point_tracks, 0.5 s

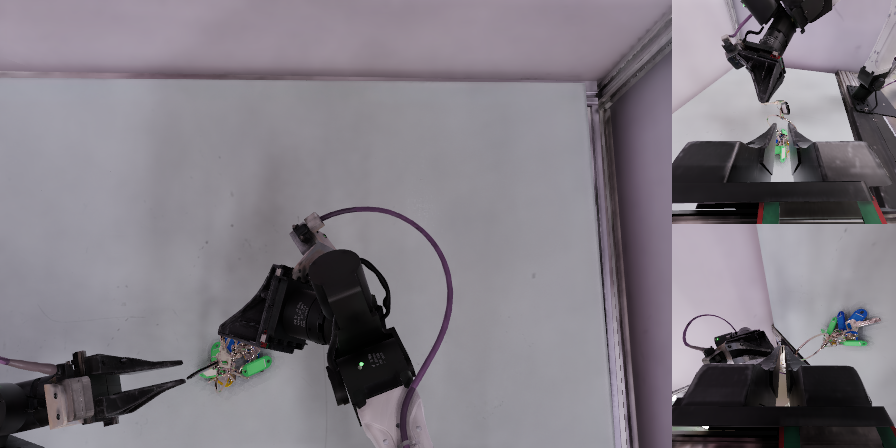R -132 129 832, -85 -13 51, 46 27 84, 7. L -203 185 811, 98 -22 5, 22 95 -23, 17. Camera 1016, 0 -20 -98
0: (310.7, 347.4, 0.771)
1: (225.5, 324.2, 0.821)
2: (238.1, 327.1, 0.843)
10: (74.6, 396.5, 0.805)
11: (173.9, 389.3, 0.806)
12: (169.0, 359.4, 0.815)

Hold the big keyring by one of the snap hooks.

0: (309.2, 356.0, 0.733)
1: (215.3, 329.3, 0.772)
2: (224.4, 329.2, 0.790)
10: (75.8, 392.3, 0.802)
11: (175.5, 388.1, 0.803)
12: (171.4, 358.0, 0.811)
